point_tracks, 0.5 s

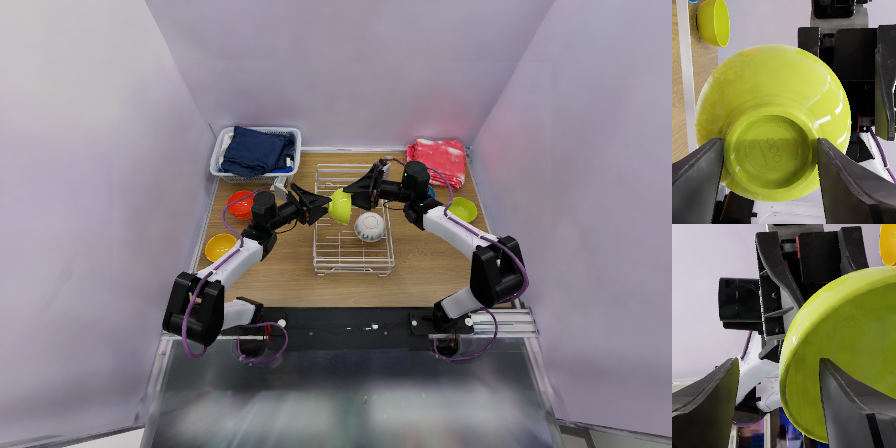R 35 -89 803, -97 -19 18, 6 51 86, 45. L -33 -61 842, 79 -47 39, 12 -51 -85, 52. Camera 952, 1 -49 -87
0: (389.4, 200.6, 0.782)
1: (347.7, 186.2, 0.775)
2: (348.1, 199.8, 0.831)
10: (291.6, 222.5, 0.794)
11: (326.3, 196.8, 0.811)
12: (324.3, 210.4, 0.872)

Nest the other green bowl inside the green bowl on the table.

0: (389.0, 201.0, 0.782)
1: (347.5, 191.7, 0.795)
2: (347.6, 195.9, 0.812)
10: (291.6, 222.4, 0.793)
11: (325.7, 200.6, 0.827)
12: (324.9, 206.5, 0.853)
